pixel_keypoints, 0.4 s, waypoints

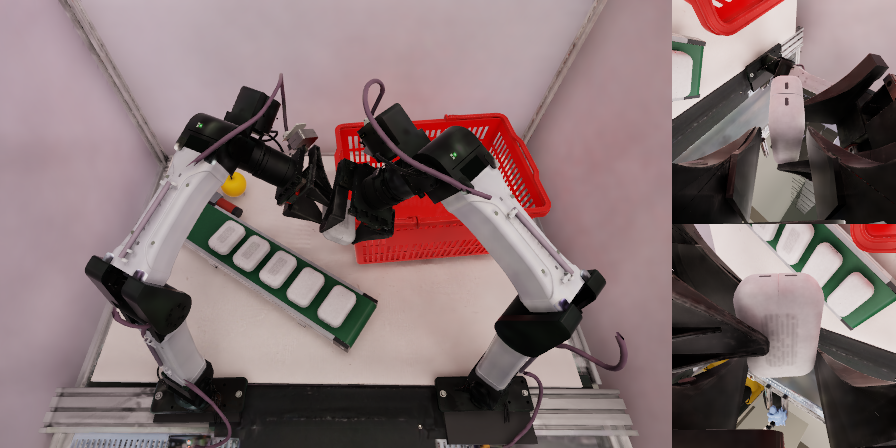R 9 9 634, -54 26 80, 84 30 46, 60. L -13 -30 654, 81 33 48, 58 -45 -68, 41. Camera 872, -2 -56 -83

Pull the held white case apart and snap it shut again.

R549477500495503515515512485 L433434498502459503485482498
